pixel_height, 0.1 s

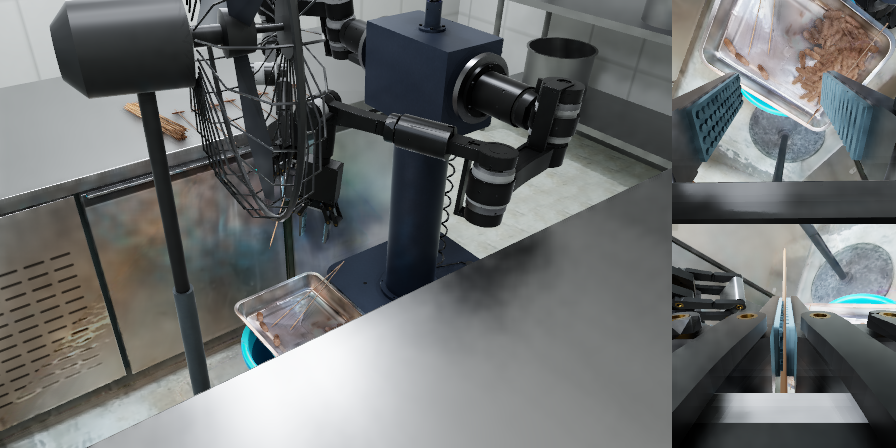R -124 781 1276, 5 61 -79, -66 61 43, 1. L -54 845 1192, -11 99 2, 93 11 -34, 54. Camera 1522, 0 56 83, 100 0 0

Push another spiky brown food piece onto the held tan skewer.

R287194741500500500499 L316239664495506495501
